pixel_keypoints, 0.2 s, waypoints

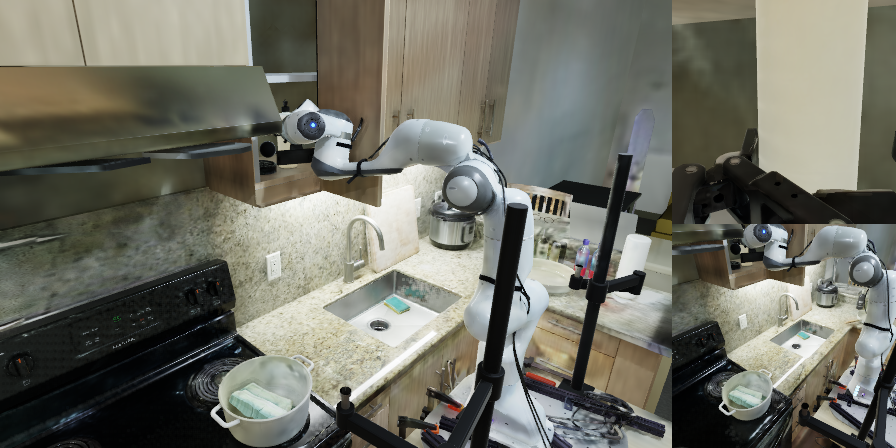R -175 -304 1370, -33 -16 93, -94 12 -31, 88. Camera 977, 0 -93 -36

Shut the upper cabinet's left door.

R457360488463361488434363490
